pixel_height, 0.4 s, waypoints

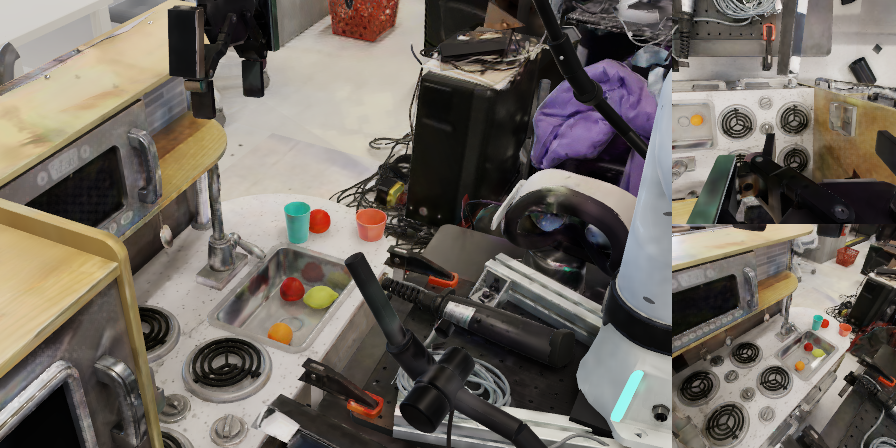R -102 346 705, 2 98 -22, -41 -19 -89, 88. Camera 856, 0 57 83, 100 0 0

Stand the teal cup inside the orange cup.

R275110448509552495500
